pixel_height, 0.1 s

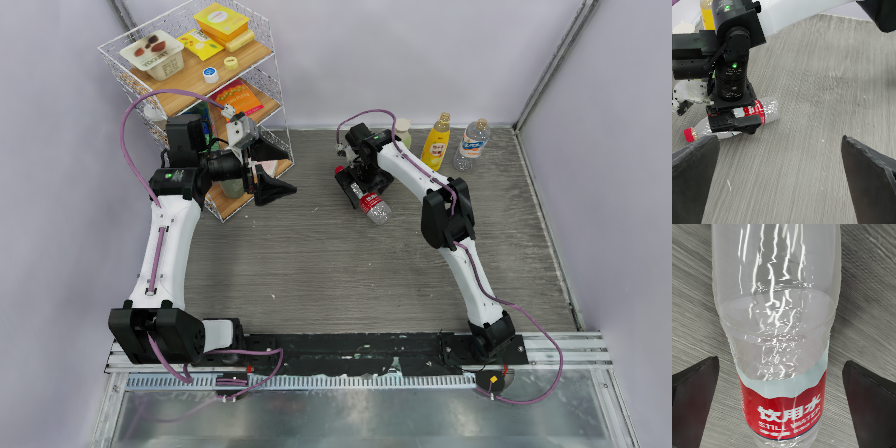R 79 914 616, -15 97 19, 82 1 58, 87. L -110 596 470, 96 13 25, 26 0 -97, 86. Camera 959, -1 87 50, 100 1 0

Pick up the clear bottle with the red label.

R367201031497497497500 L286170363500500500501
